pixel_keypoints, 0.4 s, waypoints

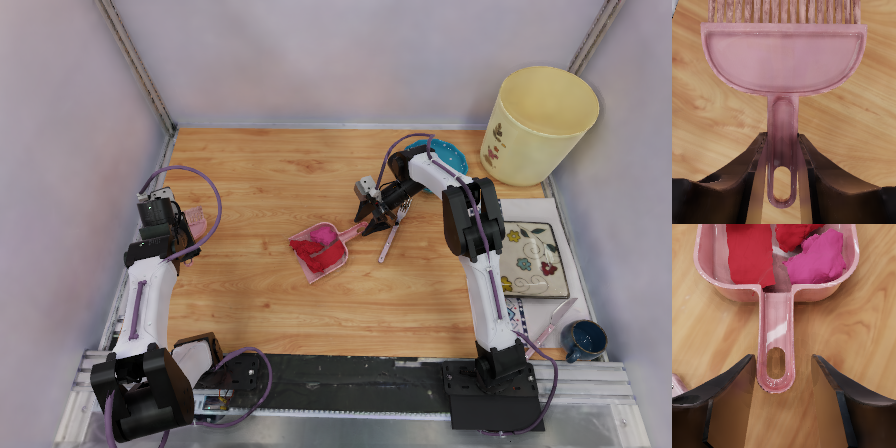R 68 4 1063, -79 56 24, -41 -78 47, 43. L -351 57 941, -24 -11 96, 92 -35 19, 21. Camera 966, -2 -51 -86

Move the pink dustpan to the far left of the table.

R562470509529520510520497506 L343552500354534498346540502
